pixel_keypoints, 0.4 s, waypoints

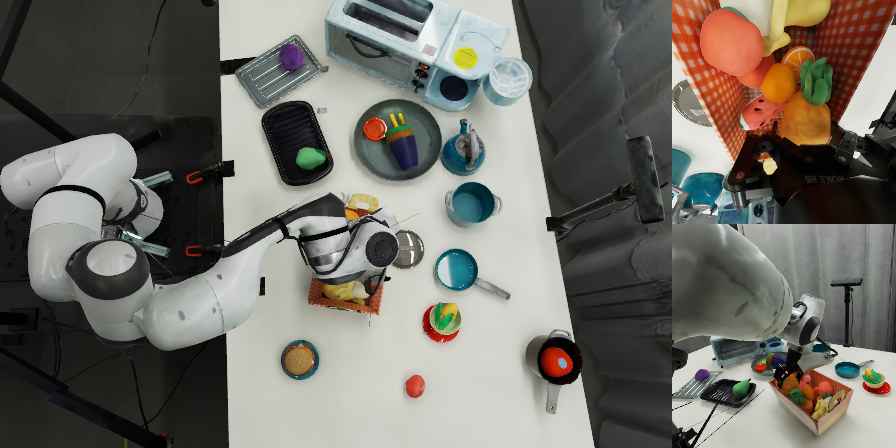R 24 14 1229, -18 -9 98, -96 -18 -20, 88. Camera 1285, 0 -23 -97

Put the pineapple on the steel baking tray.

R520516500527514499490504500
